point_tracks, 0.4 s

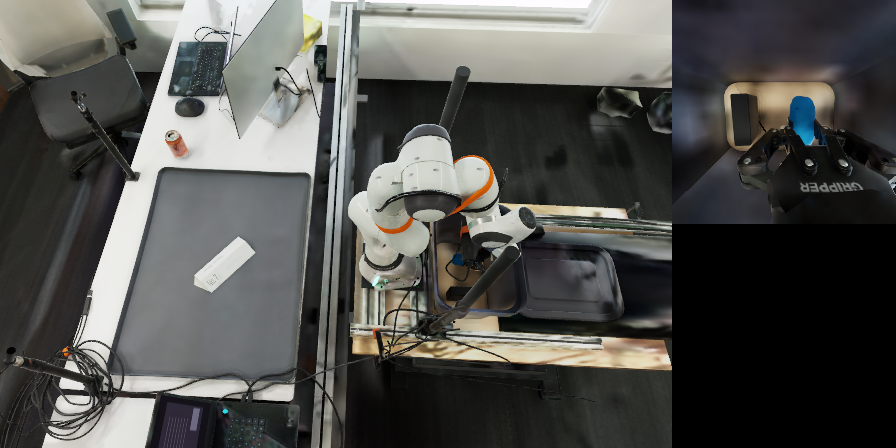R 450 125 1503, -26 41 87, 8 -89 44, 36. Camera 1463, 0 -46 -89
0: (484.2, 247.2, 1.398)
1: (465.4, 267.2, 1.490)
2: (464.5, 252.4, 1.515)

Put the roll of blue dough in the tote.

0: (475.9, 251.9, 1.445)
1: (458.6, 266.9, 1.545)
2: (458.2, 261.7, 1.554)
